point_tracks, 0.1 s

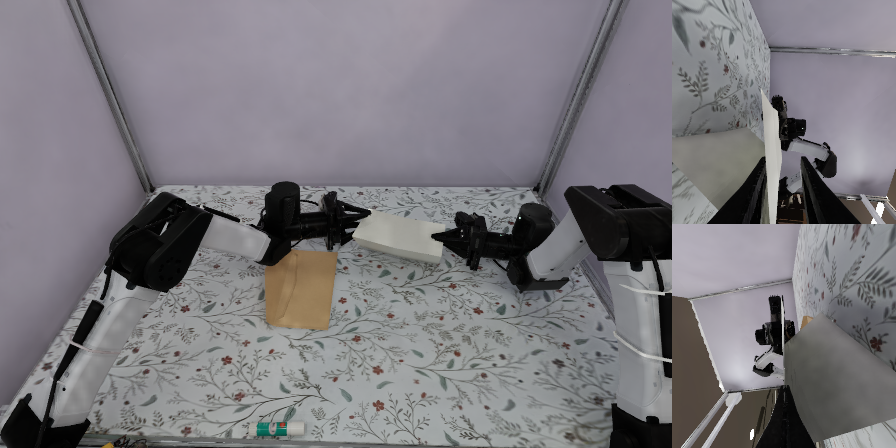R 219 29 816, -97 -13 18, -2 85 52, 0. L 62 -9 837, 98 -10 18, 2 -80 -61, 31. Camera 646, -2 -76 -65
0: (496.5, 245.7, 0.794)
1: (438.6, 233.7, 0.811)
2: (437.1, 241.6, 0.821)
10: (310.1, 225.8, 0.815)
11: (364.9, 210.5, 0.821)
12: (363.3, 229.3, 0.852)

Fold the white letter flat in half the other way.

0: (499.0, 240.9, 0.790)
1: (441.1, 227.5, 0.807)
2: (439.4, 234.9, 0.819)
10: (308.7, 224.8, 0.814)
11: (363.5, 209.1, 0.820)
12: (362.0, 228.3, 0.851)
